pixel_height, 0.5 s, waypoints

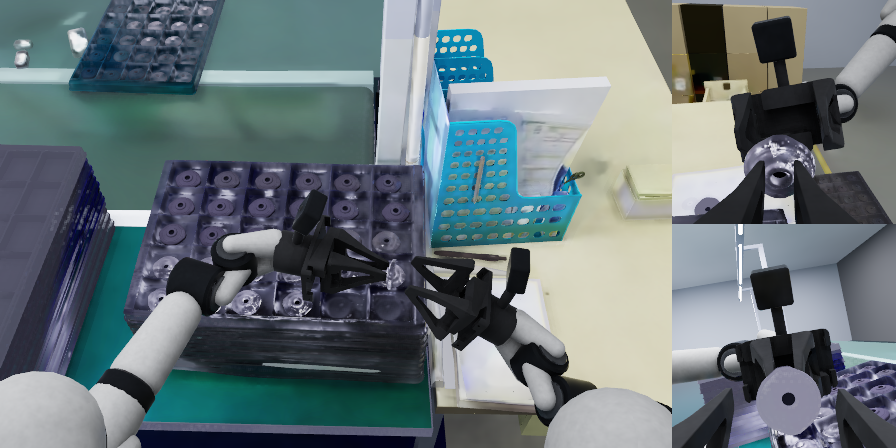R 100 684 472, -86 -40 30, 23 22 95, 54. L 50 684 486, 97 0 -24, -24 -3 -97, 15. Camera 949, -1 77 64, 100 1 0

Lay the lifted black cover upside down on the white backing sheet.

R396277257499500500501 L379270265500500501494
